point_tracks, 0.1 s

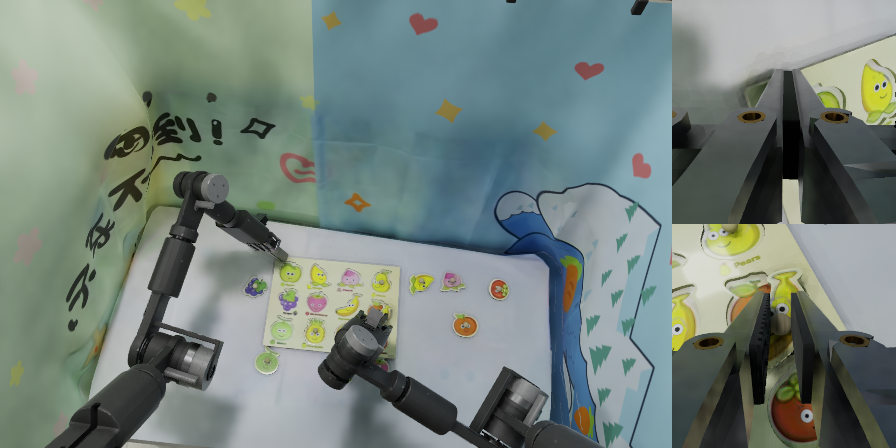R 98 207 1347, 31 -15 94, 88 43 -22, 11. L -129 75 1437, 49 45 74, 82 4 -57, 0. Camera 1316, 1 -49 -87
0: (366.0, 334.1, 1.234)
1: (373.8, 313.7, 1.350)
2: (386.2, 320.2, 1.343)
10: (251.6, 233.4, 1.348)
11: (284.9, 255.9, 1.431)
12: (278.4, 255.3, 1.443)

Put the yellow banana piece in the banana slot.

0: (343.2, 324.2, 1.242)
1: (349.4, 304.1, 1.359)
2: (360.2, 308.0, 1.355)
10: (251.6, 233.4, 1.348)
11: (284.8, 255.9, 1.431)
12: (278.4, 255.3, 1.443)
